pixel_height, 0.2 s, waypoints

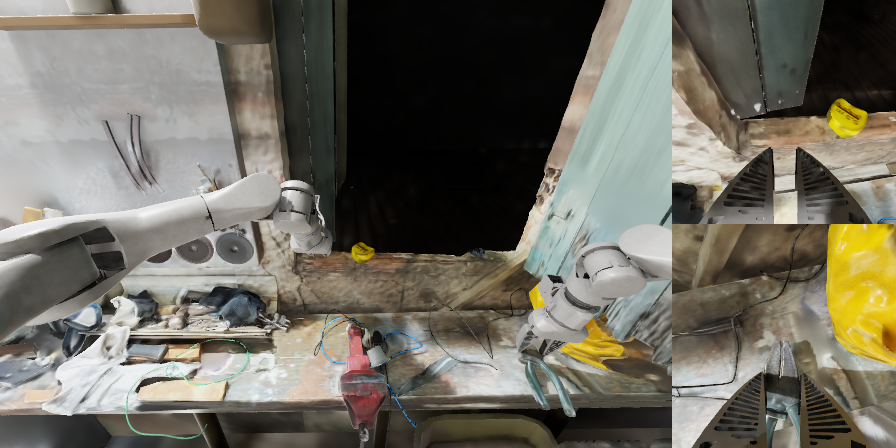R 505 639 466, 5 97 22, 97 0 -24, 45. L -57 467 671, 7 76 64, 99 0 -10, 29. Base. Camera 700, -1 48 88, 100 1 0

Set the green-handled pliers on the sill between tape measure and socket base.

R531346067502499500455 L319253232500501500501 B500500500
